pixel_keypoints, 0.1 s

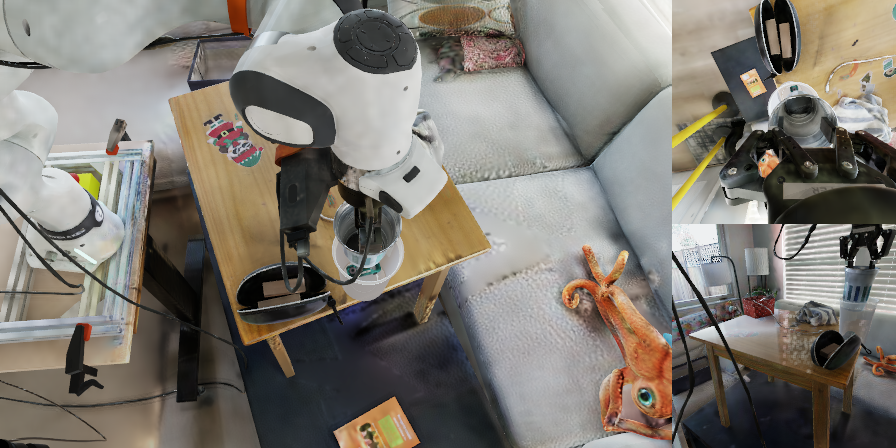R 43 2 692, 3 44 90, -4 -90 44, 60. Camera 838, 0 -45 -89

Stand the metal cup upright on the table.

R511365411516484421509414425
